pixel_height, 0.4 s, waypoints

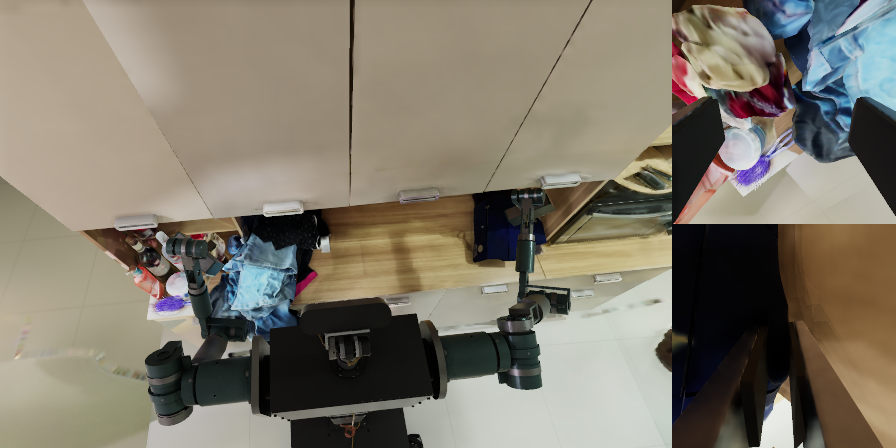R 756 1248 741, 63 76 15, 76 -64 7, 9. L -446 1114 521, -2 95 32, 78 21 -58, 63. Camera 1393, -2 86 50, 100 2 0

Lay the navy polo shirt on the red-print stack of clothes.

R537218145500498501540 L210258279500500500499
